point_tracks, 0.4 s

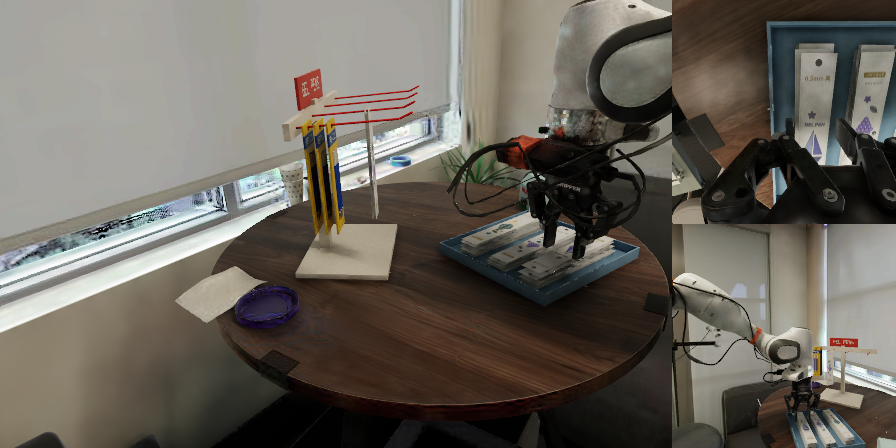R 355 35 693, 8 91 40, -49 -32 82, 47. Camera 386, -9 -91 -39
0: (574.0, 172.4, 0.644)
1: (584.1, 254.2, 0.665)
2: (545.1, 238.8, 0.720)

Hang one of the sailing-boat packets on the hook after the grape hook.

0: (571.5, 176.8, 0.649)
1: (581.8, 258.0, 0.669)
2: (543.3, 242.5, 0.724)
